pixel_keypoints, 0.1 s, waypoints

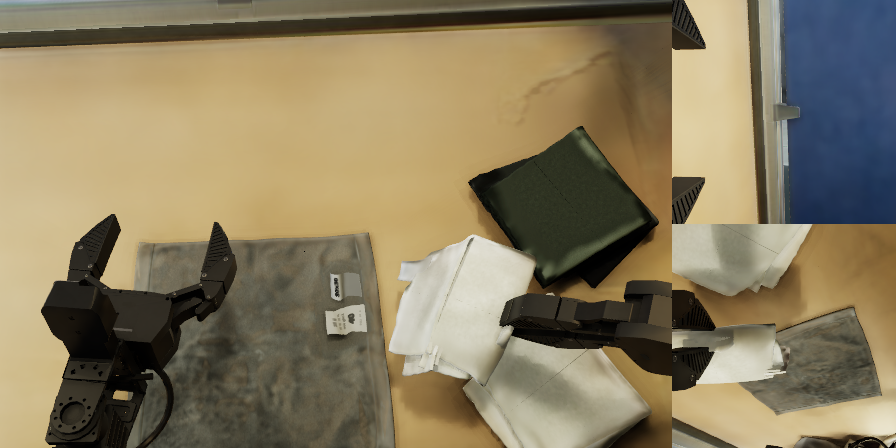R 189 99 687, -67 5 74, -65 -53 -55, 15. L -182 -11 730, 9 -77 64, 100 8 -5, 108. Camera 790, 0 -42 -91

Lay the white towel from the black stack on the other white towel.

R790687517683683508673672520
